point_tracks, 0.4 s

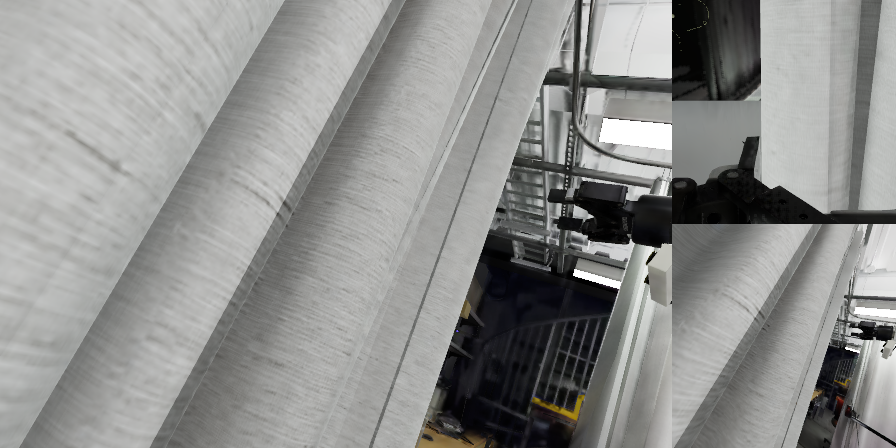R 360 -24 705, -74 -14 65, -54 -46 -71, 88. Camera 470, 41 -89 20
0: (640.9, 218.7, 0.627)
1: (558.5, 224.4, 0.744)
2: (547.0, 192.7, 0.667)

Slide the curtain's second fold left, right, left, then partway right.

0: (657.8, 213.2, 0.605)
1: (569.5, 216.7, 0.721)
2: (561.4, 182.6, 0.643)
